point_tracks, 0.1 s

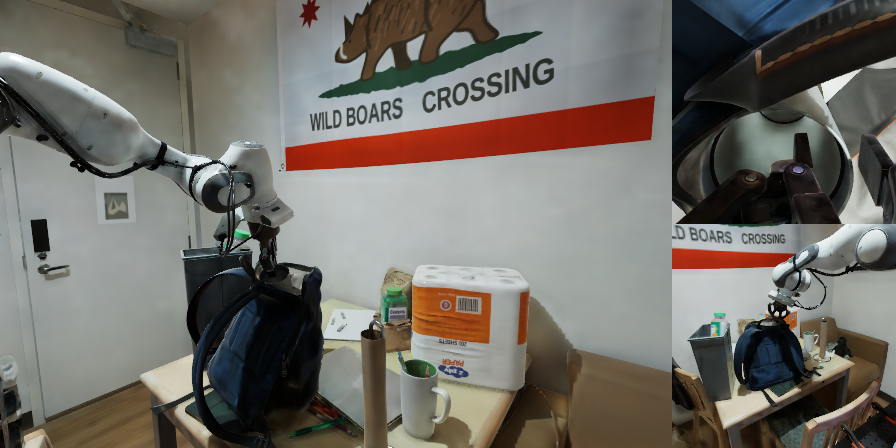R -173 122 878, 6 86 51, -7 -50 86, 32. Camera 567, -2 -99 -11
0: (264.8, 231.6, 0.817)
1: (271.3, 275.3, 0.856)
2: (273.2, 263.3, 0.901)

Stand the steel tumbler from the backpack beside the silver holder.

0: (266.1, 233.4, 0.824)
1: (274.2, 272.4, 0.878)
2: (274.8, 267.8, 0.895)
